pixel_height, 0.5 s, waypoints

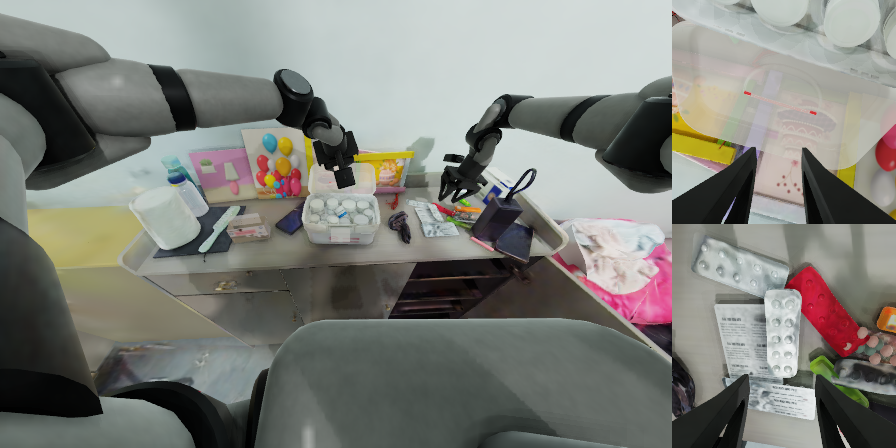R 344 378 468, -19 98 1, 98 19 0, 42. L 3 276 494, 10 87 49, -97 20 -16, 30. Base. Camera 452, -2 72 69, 100 2 0

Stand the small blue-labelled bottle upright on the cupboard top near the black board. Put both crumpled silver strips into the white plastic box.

R447201068498501502501 L337177170469487481499 B500500500
